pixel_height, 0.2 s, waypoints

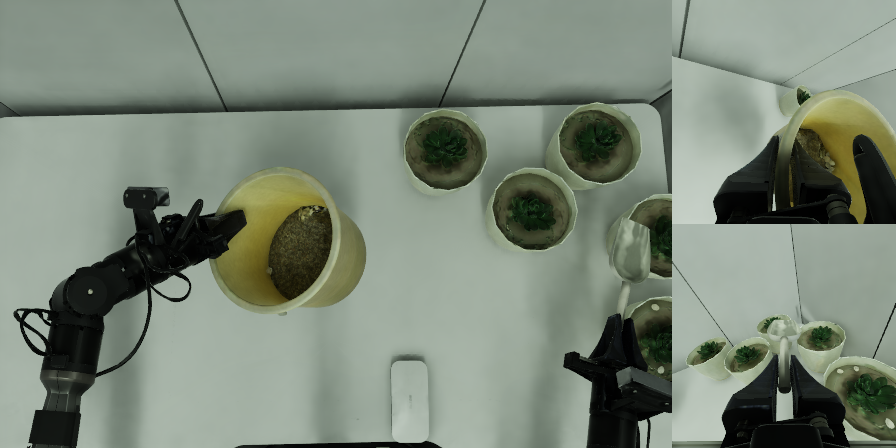R 387 924 5, 25 28 92, 92 21 -32, 11. L -140 885 147, 68 55 49, 68 -71 -15, 12. Camera 1146, 0 99 16, 100 0 0

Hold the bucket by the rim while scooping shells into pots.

R627330205497505500489 L238226259493504491488
